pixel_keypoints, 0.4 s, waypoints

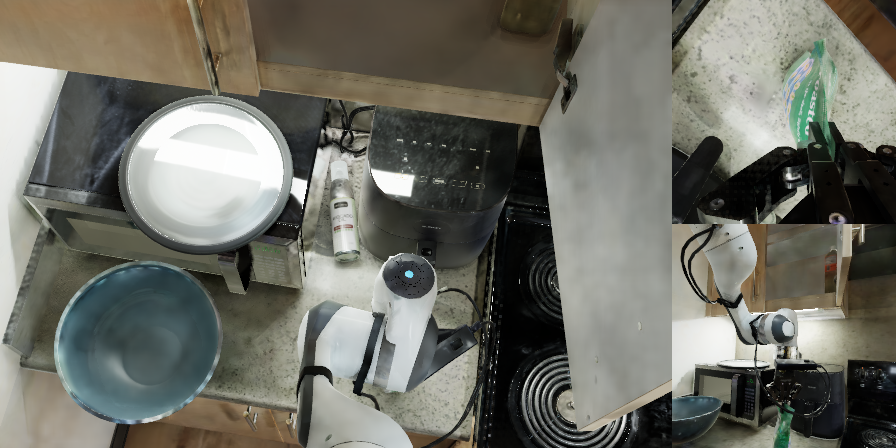R 96 206 1380, 0 40 91, -82 52 -23, 8. Camera 1532, 0 -39 -92

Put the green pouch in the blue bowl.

R554616413554645420545655421
